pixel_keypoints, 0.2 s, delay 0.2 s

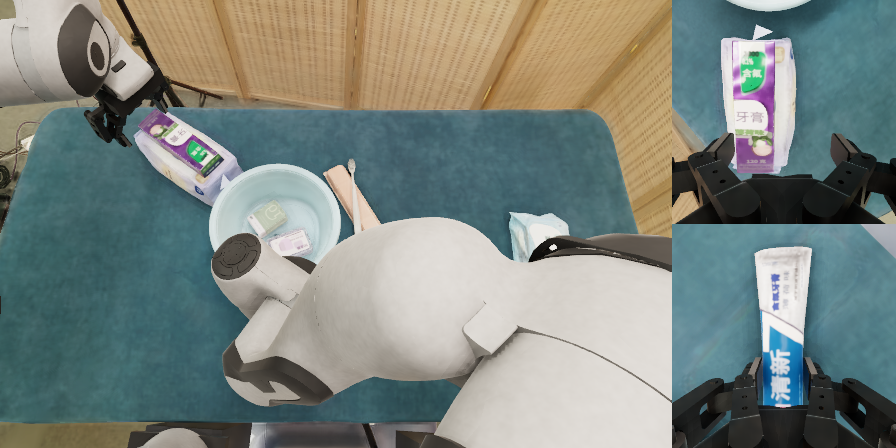R -81 205 813, 14 50 85, -71 65 -27, 36. L -354 -183 780, 0 38 92, -58 75 -31, 85. Camera 858, 1 -38 -93

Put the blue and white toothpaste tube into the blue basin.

R436604392458635400450648412 L279286500288384499331324501
